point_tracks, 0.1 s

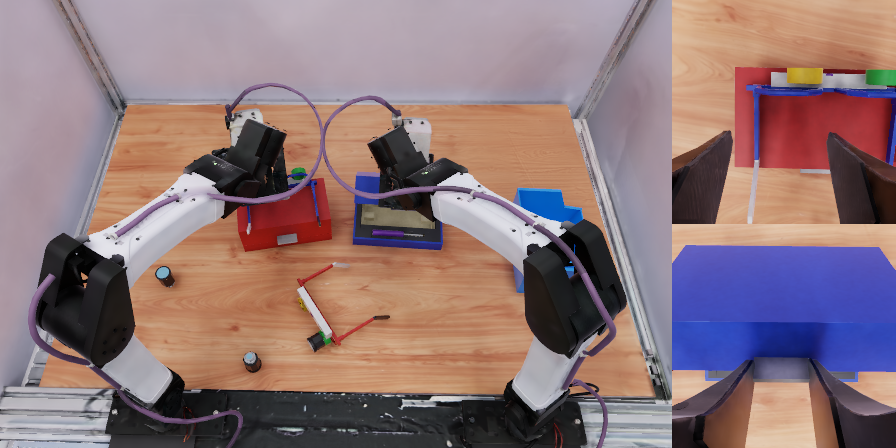R 127 -55 984, 7 -20 98, 100 5 -6, 40. L -151 -66 969, -11 -22 97, 99 -14 8, 69. Camera 942, -2 -53 -85
0: (406.4, 205.7, 0.866)
1: (386.8, 194.3, 0.985)
2: (418.4, 195.8, 0.982)
10: (252.9, 200.2, 0.853)
11: (279.2, 185.7, 0.973)
12: (232.0, 192.1, 0.965)

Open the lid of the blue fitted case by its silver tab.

0: (407.1, 187.7, 0.864)
1: (388.2, 181.0, 0.984)
2: (418.2, 182.3, 0.980)
10: (252.9, 200.2, 0.853)
11: (279.0, 185.8, 0.973)
12: (232.2, 192.1, 0.966)
